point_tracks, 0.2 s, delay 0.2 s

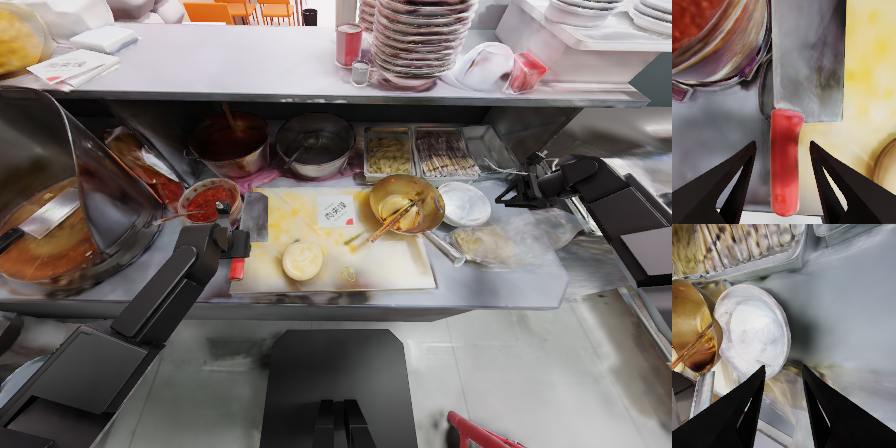R 483 -64 611, -41 27 87, 91 19 37, 42. L -276 69 599, -3 23 97, 100 -7 5, 62. Base. Camera 596, 1 -51 -86
0: (560.3, 183.6, 0.507)
1: (497.9, 199.2, 0.600)
2: (511.1, 204.2, 0.623)
10: (215.5, 242.0, 0.483)
11: (252.4, 247.4, 0.601)
12: (222.8, 249.5, 0.597)
base: (0.000, 0.000, 0.000)

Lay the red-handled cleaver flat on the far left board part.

0: (560.7, 184.1, 0.507)
1: (498.4, 199.7, 0.600)
2: (511.6, 204.8, 0.623)
10: (218.5, 242.0, 0.488)
11: (244.0, 248.3, 0.605)
12: (235.8, 248.8, 0.604)
